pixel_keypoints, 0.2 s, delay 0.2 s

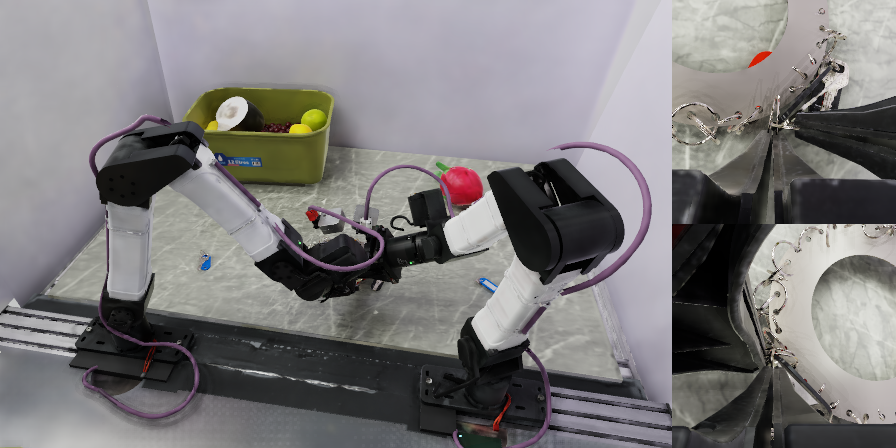R 48 95 919, -85 22 48, 16 -76 63, 1. L 29 111 924, 34 -10 93, 92 -17 -36, 2. Camera 705, 0 -78 -62

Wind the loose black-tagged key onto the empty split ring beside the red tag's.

R580563493523580500524570494 L494625505519585501510586499
